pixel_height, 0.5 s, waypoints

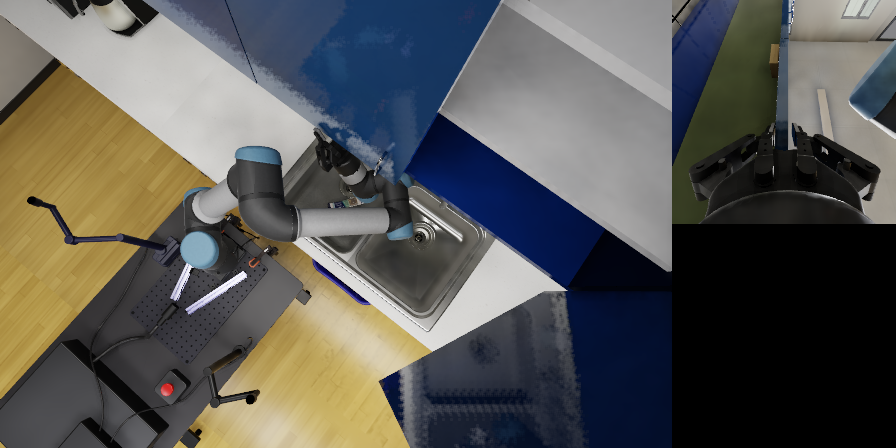R -32 905 407, -46 -81 37, -63 0 -78, 26. Camera 1480, 0 98 17, 100 0 0

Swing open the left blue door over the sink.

R309143575499528499499
